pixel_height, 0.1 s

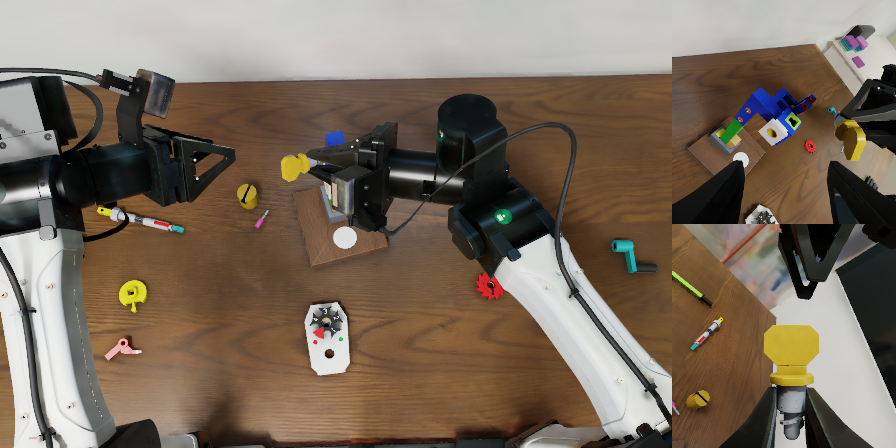R -21 549 302, -95 21 25, -1 -79 61, 16. L -140 528 305, 75 45 48, 66 -52 -54, 46. Camera 932, 0 93 38, 100 0 0

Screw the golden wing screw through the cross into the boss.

R363155428515495511484 L239156405468477487499
